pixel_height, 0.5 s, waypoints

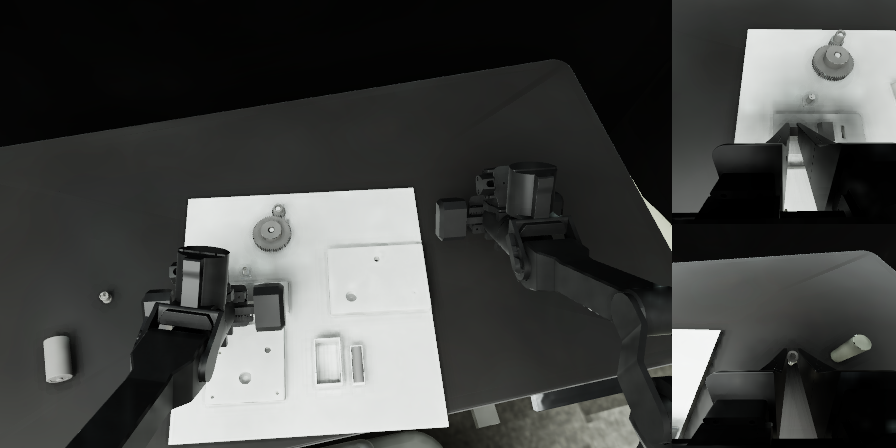R 242 731 411, -7 67 74, 100 0 9, 9. L -164 726 247, -3 82 57, 100 0 6, 7. Camera 758, 0 89 45, 100 0 0

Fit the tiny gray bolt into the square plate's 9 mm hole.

R449216069496481498493 L222294045500500500512
